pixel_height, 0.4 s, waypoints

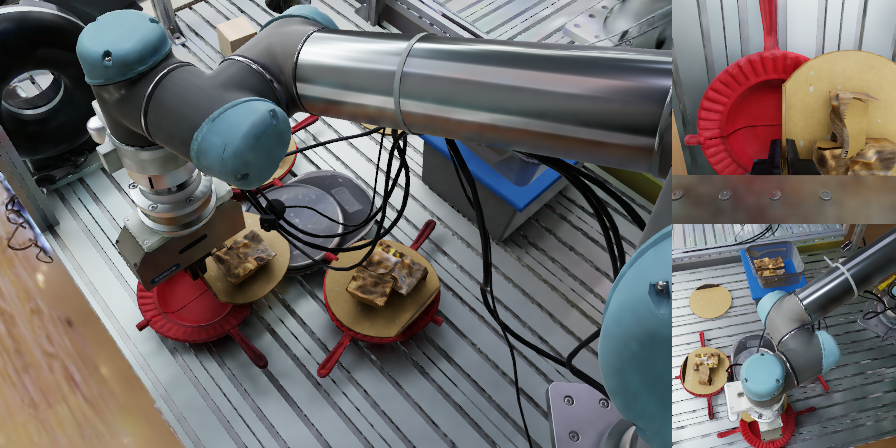R -172 665 401, 0 100 0, 76 0 65, 3. Camera 729, 2 81 59, 100 -2 0

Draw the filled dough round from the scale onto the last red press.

R183281064500500500497
